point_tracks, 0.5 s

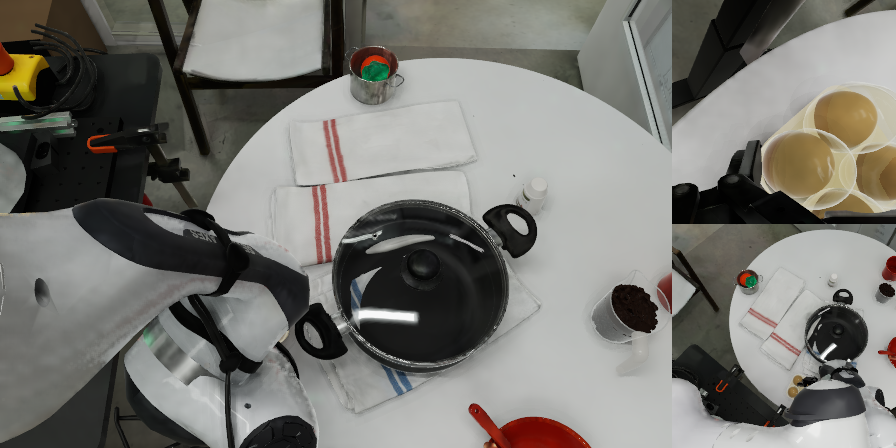R -145 145 720, -31 -12 94, 36 -93 -1, 88. Camera 765, -2 -46 -89
0: (247.0, 355.4, 0.607)
1: (222.0, 359.4, 0.721)
2: (248.6, 289.3, 0.720)

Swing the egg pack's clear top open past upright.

0: (246.9, 341.8, 0.588)
1: (220.6, 346.0, 0.702)
2: (250.4, 275.1, 0.700)
